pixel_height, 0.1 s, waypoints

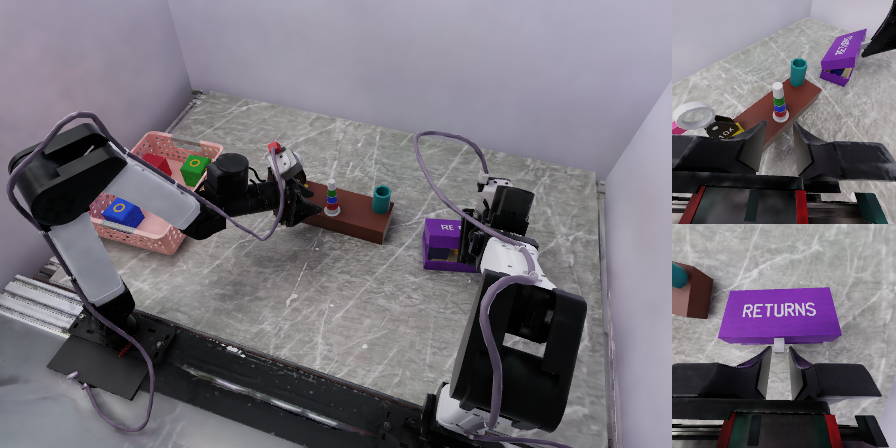R 262 717 503, 7 71 70, 99 2 -11, 27. L -54 694 618, 89 21 41, 41 2 -91, 43. Camera 799, 0 78 62, 100 1 0

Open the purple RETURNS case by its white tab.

R472256079499499498501 L312200104500500500501
